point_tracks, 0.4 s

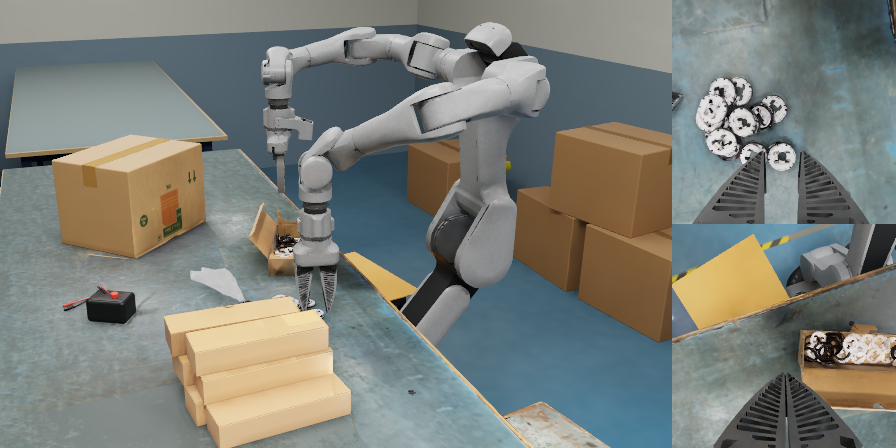R -159 -102 2270, 0 94 34, 3 34 -94, 0. L -46 192 1825, 0 94 35, 99 -5 14, 45. Camera 832, 0 -94 -34
0: (280.3, 148.4, 2.229)
1: (281.4, 187.6, 2.279)
2: (281.2, 189.7, 2.260)
10: (315.8, 259.1, 1.783)
11: (329.9, 305.6, 1.829)
12: (302.4, 307.4, 1.820)

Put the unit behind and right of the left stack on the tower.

10: (303.8, 250.4, 1.769)
11: (316.0, 297.3, 1.819)
12: (288.1, 296.0, 1.818)
